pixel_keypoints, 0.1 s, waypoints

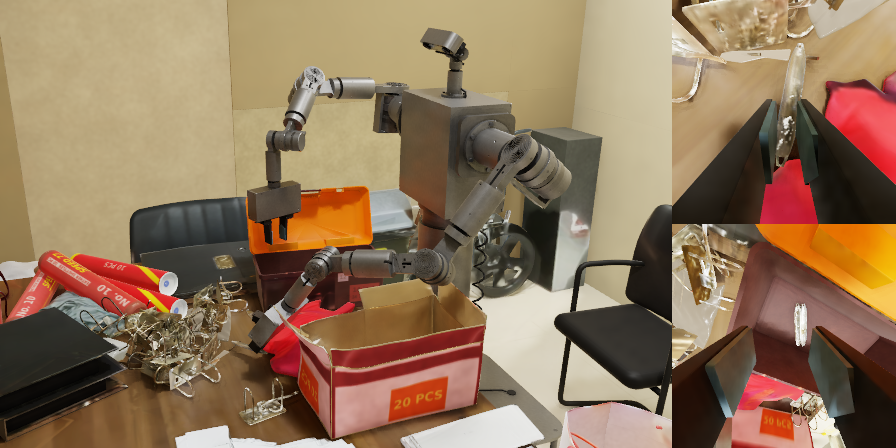R -171 37 2031, 0 94 34, 77 -22 60, 41. L -192 296 1759, -52 68 51, 44 -30 85, 14. Camera 934, 0 -94 -34

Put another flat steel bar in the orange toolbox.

R439459500433523501448517499 L447568510426612506422617513
